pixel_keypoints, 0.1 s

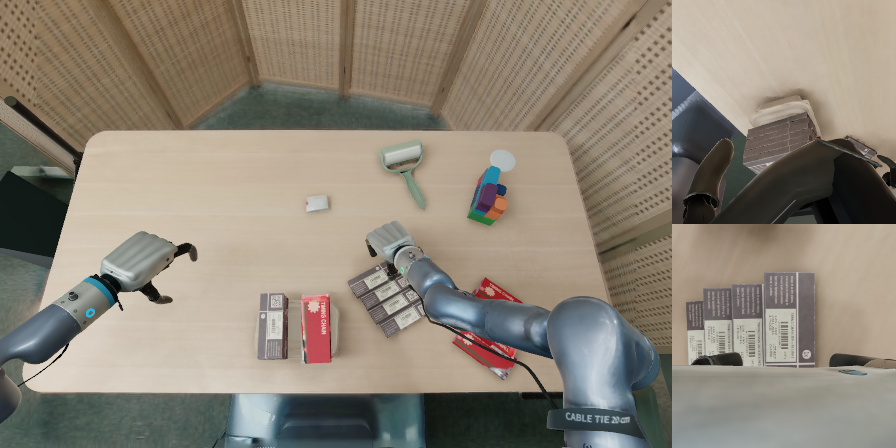R 109 99 856, -18 70 69, -44 -68 58, 67, tips -21 86 126, -37 141 138, -41 83 88, -49 72 69, -62 80 53. L -298 102 697, 43 50 75, 41 -85 33, 75, tips 17 77 131, 31 139 140, 31 77 82, 45 70 68, 61 81 61. Camera 897, 0 -36 -93

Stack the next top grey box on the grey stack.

R560512501556587498535542504t500500500i500500500r500500500 L291538500359545501330616498t500500500i500500500
